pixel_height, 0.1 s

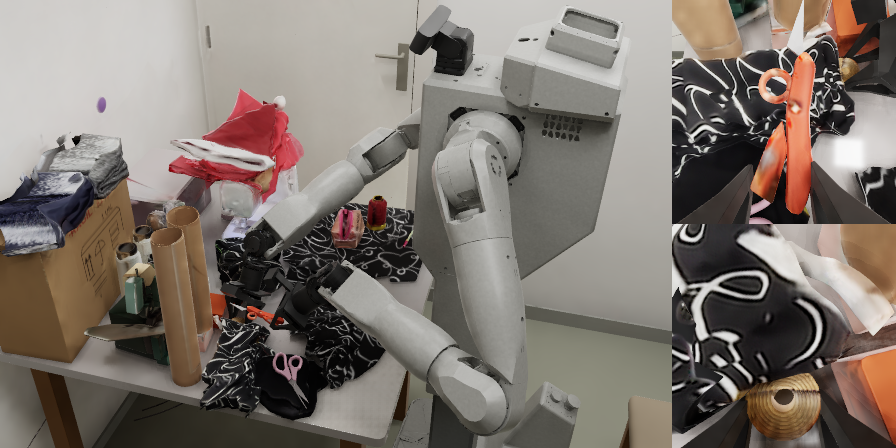R -247 1306 1464, -26 83 -50, -89 0 46, 40. L -138 1183 1332, -66 72 19, 28 0 96, 34. Camera 1323, 0 56 83, 100 0 0

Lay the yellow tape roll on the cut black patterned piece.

R245316023500500500460 L277320140500500500466
